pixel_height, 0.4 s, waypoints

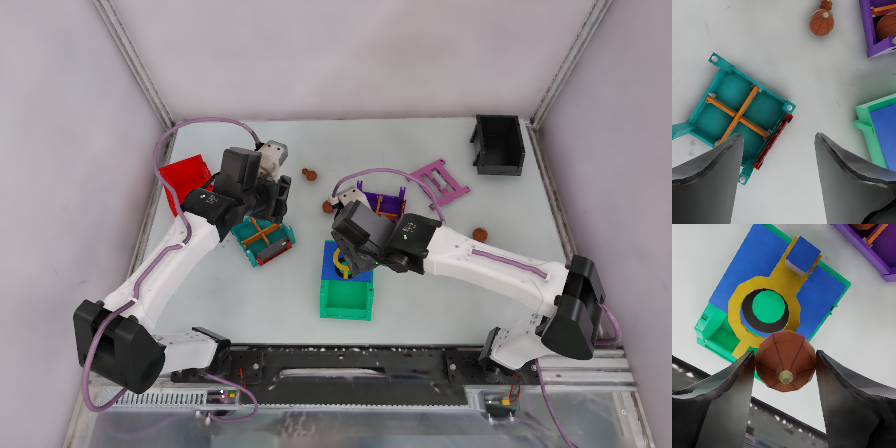R 31 782 372, -29 81 51, 86 -2 51, 44. L -161 759 489, 27 70 66, 92 0 -38, 51. Camera 968, -2 87 50, 100 3 0

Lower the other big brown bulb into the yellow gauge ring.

R347247192508510506456 L273204209500500500499
